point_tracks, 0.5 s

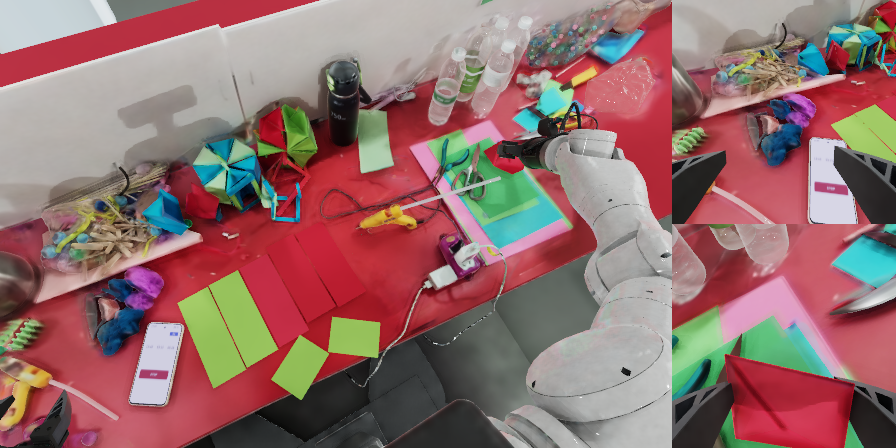R 451 -177 1013, -14 -21 97, 98 10 17, 67. L -464 274 612, -7 -46 88, 100 -8 4, 90. Camera 892, 0 -44 -90
0: (543.0, 156.9, 0.897)
1: (497.0, 152.4, 1.005)
2: (527.8, 156.8, 1.020)
10: (-21.4, 482.3, 0.506)
11: (71.6, 398.2, 0.614)
12: (-1.4, 404.7, 0.610)

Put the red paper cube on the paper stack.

0: (540.6, 159.2, 0.905)
1: (495.4, 154.5, 1.013)
2: (525.4, 158.8, 1.028)
